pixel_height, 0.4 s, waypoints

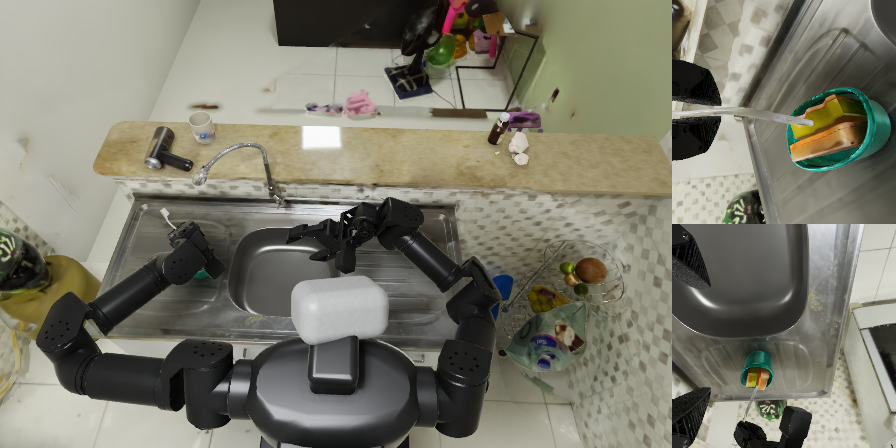R -113 1025 608, -76 65 3, -65 -76 9, 92. L -484 1050 696, -50 64 57, -70 8 -71, 9. Camera 1349, 0 82 57, 100 0 0

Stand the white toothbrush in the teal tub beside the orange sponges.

R296251324 L154230304521472533495
